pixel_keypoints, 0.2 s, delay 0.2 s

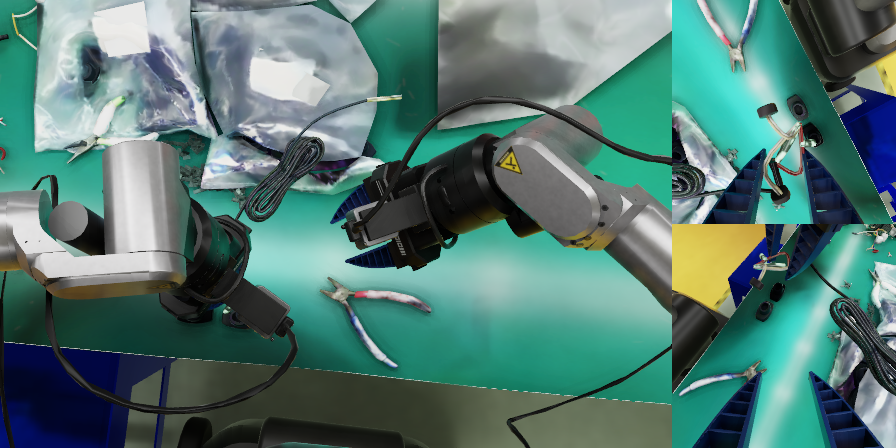R 17 17 903, -67 30 68, -36 -93 6, 47. L -132 72 890, 11 28 95, -55 82 -17, 34. Camera 1040, 0 -17 -98

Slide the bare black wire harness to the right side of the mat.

R568394458526497477493418475 L390578514407616517419600509
